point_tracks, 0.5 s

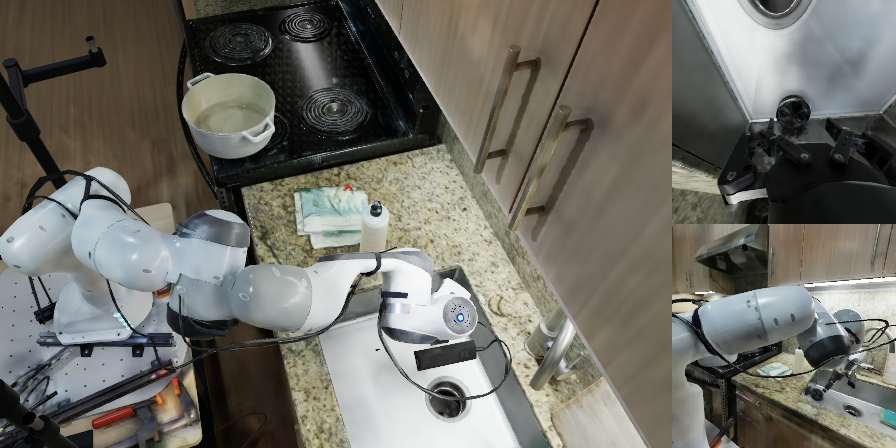R 201 242 1335, -8 22 97, -98 16 -12, 88. Camera 1149, 0 -60 -80
0: (429.9, 319.7, 1.218)
1: (438.8, 318.4, 1.341)
2: (396.6, 326.1, 1.328)

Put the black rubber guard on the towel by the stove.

0: (428.3, 331.6, 1.255)
1: (437.1, 329.0, 1.378)
2: (396.1, 336.5, 1.366)
